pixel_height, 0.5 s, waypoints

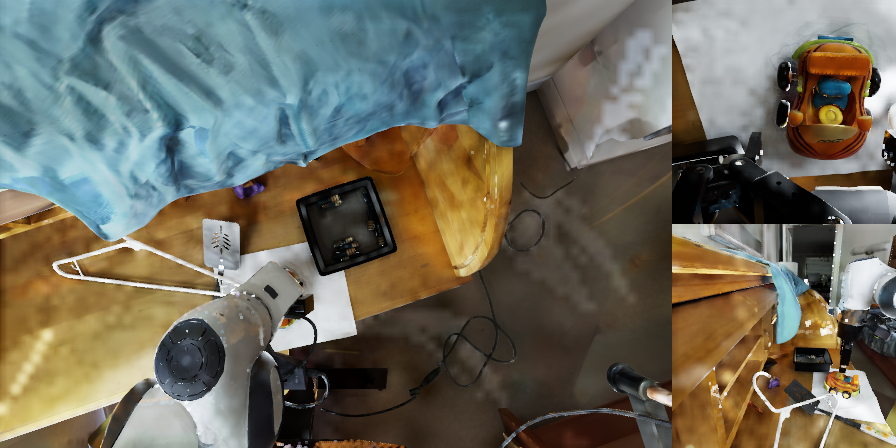R -109 674 -73, 8 100 6, -100 8 -6, 81. Camera 773, 0 99 10, 100 0 0

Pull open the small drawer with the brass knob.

R318238096516475511499
